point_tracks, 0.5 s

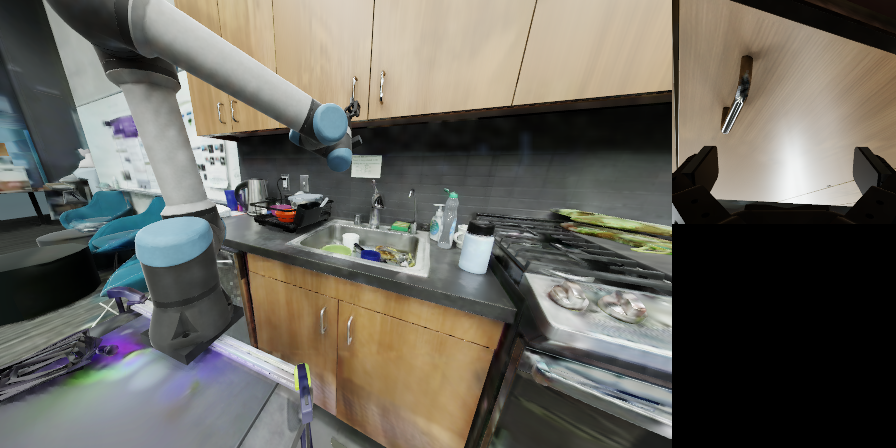R 19 -441 712, 3 -87 49, -85 24 48, 85. Camera 302, 2 -96 -27
0: (340.5, 127.1, 0.653)
1: (353.5, 99.9, 0.687)
2: (329.6, 114.6, 0.737)

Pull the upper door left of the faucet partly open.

0: (338.0, 139.7, 0.684)
1: (358.8, 111.5, 0.690)
2: (333.2, 114.7, 0.733)
